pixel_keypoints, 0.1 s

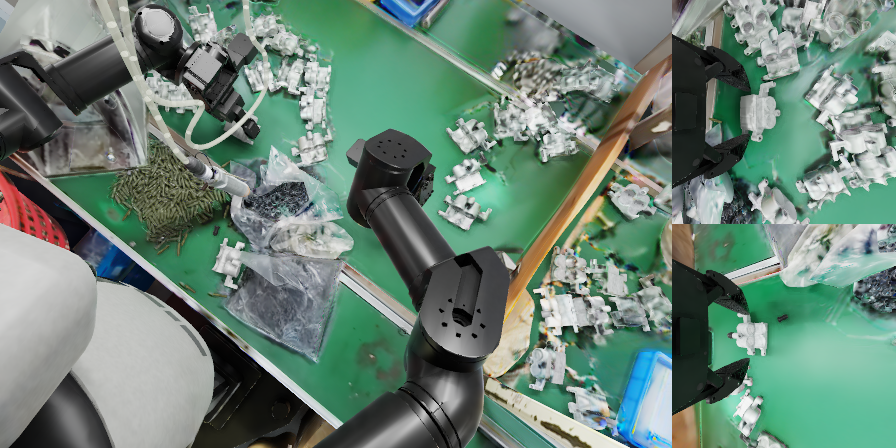R 163 -6 871, 19 34 92, 64 -75 14, 82. L -246 -238 958, 0 19 98, 86 51 -10, 81. Camera 915, 0 -20 -98

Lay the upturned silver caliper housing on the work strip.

R570465500558520501584473499 L389323499413368501393349497
